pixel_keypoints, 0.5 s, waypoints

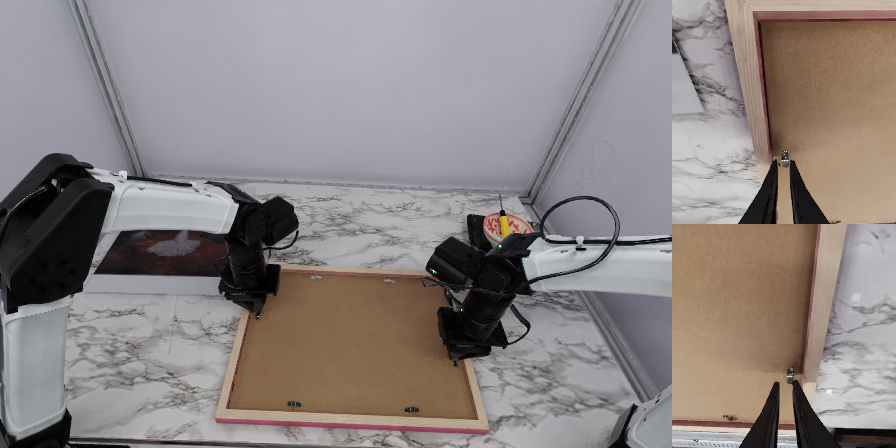R 215 230 668, -8 74 67, 100 8 3, 14. L -156 161 730, -3 75 66, 100 4 0, 13. Camera 640, 4 -76 -65

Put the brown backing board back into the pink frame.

R636638526611698519627699517 L416567516429628513415627513
